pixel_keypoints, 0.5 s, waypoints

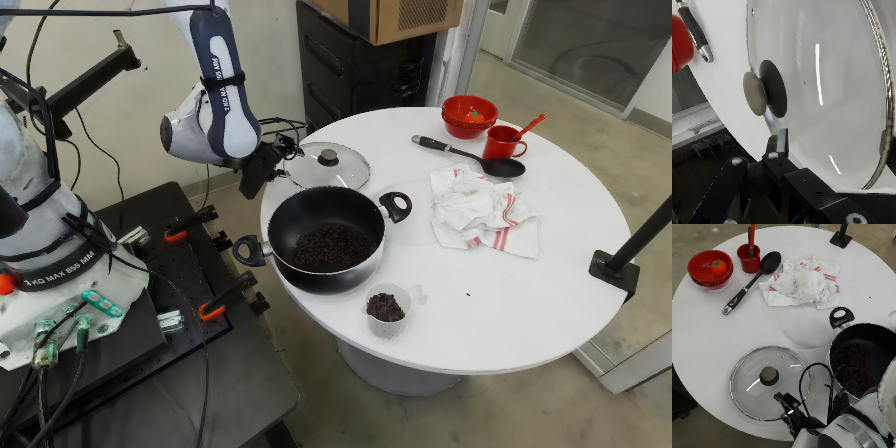R -111 -162 929, 66 4 75, -58 66 47, 70. Camera 634, -4 -67 -74

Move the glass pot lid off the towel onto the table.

R423407503468402503451438501
